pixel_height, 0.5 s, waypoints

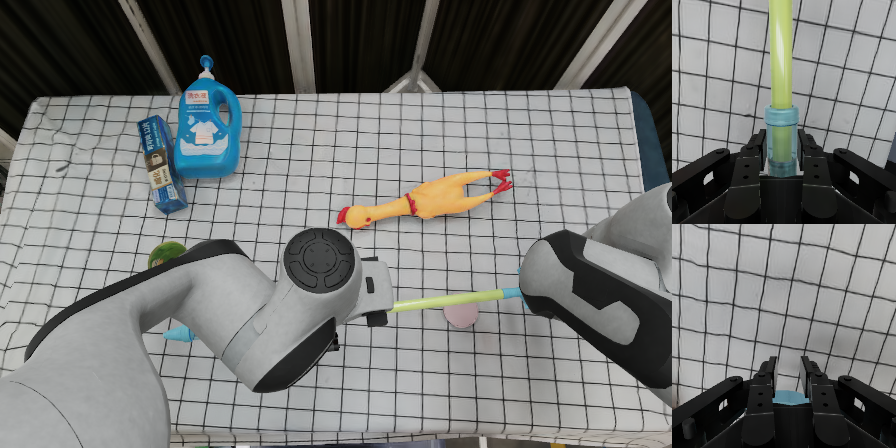R 359 742 172, -1 100 -1, 12 -1 -99, 22. L -23 738 124, -1 100 1, 11 1 -99, 26. Camera 852, -1 93 36, 100 1 0

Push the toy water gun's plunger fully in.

R505292111501500500501 L328315113500500500474
